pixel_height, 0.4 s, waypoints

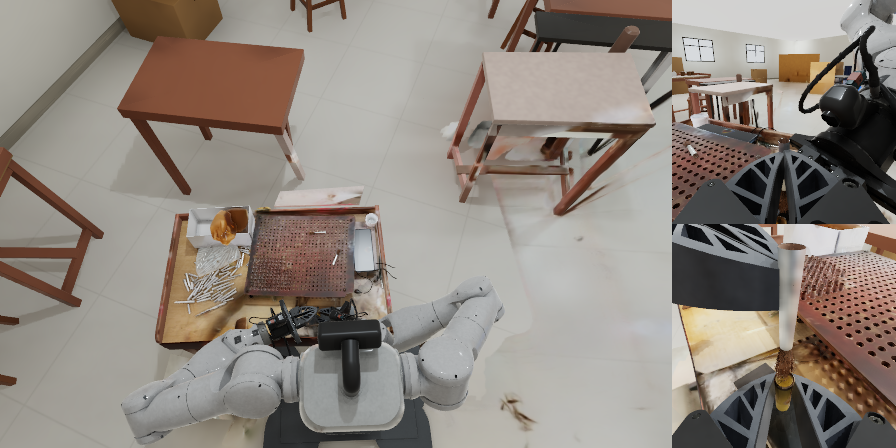R -88 1320 337, -78 46 43, 49 0 87, 11. L -95 1239 332, 90 8 44, 44 -1 -90, 6. Camera 1379, -2 89 46, 100 2 0

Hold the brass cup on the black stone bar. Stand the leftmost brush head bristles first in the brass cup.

R319315059500500500489 L315311136504500500494
